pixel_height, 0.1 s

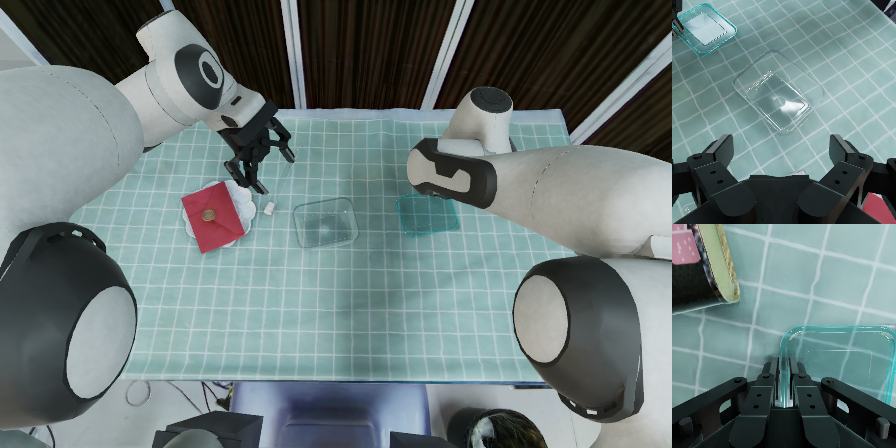R 258 802 431, -2 100 2, 20 2 -98, 9. L -113 660 383, 45 84 -30, -55 0 -83, 85. Camera 830, 1 92 38, 100 -1 0

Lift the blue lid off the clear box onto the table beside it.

R435186026502499498492 L277175170500500500501
